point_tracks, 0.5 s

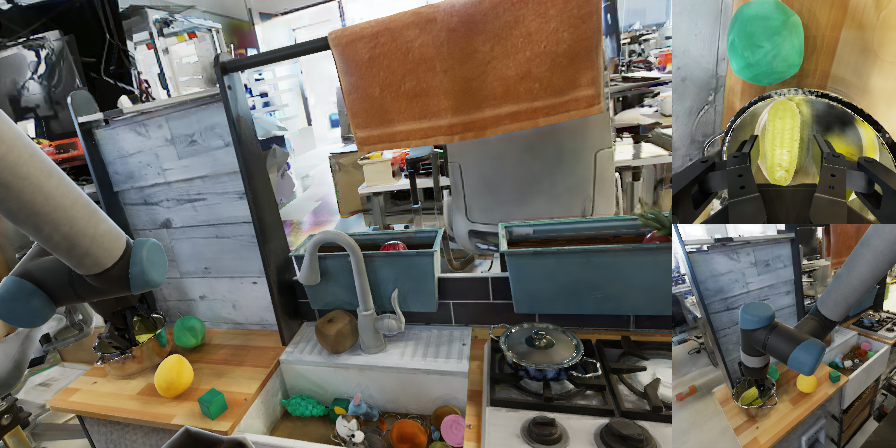R -384 224 824, 22 78 58, -7 60 -79, 47. Camera 428, -19 -93 -30
0: (111.4, 295.1, 0.754)
1: (150.9, 323.0, 0.850)
2: (136.2, 350.5, 0.797)

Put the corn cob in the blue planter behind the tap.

0: (112.9, 297.2, 0.757)
1: (152.2, 324.5, 0.854)
2: (137.7, 352.1, 0.801)
